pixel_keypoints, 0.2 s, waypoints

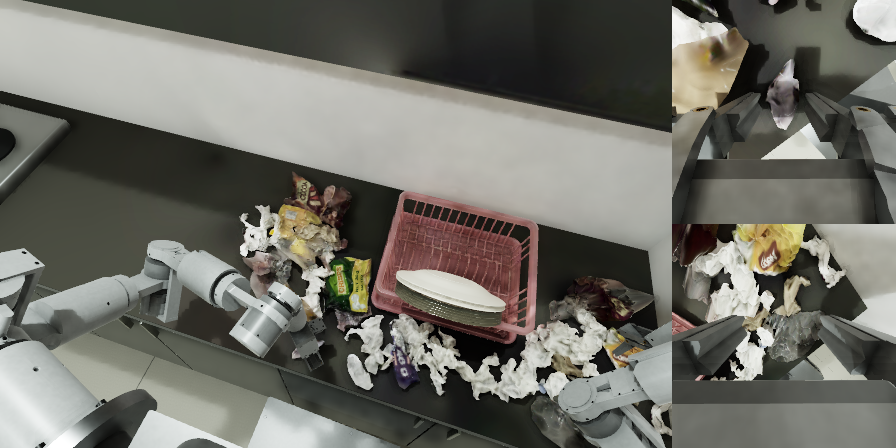R 581 286 793, 2 57 82, 44 73 -52, 74. L -69 286 954, 4 49 87, 49 75 -44, 51. Camera 981, 0 -56 -83

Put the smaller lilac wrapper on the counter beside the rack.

L465665509477703510464667506
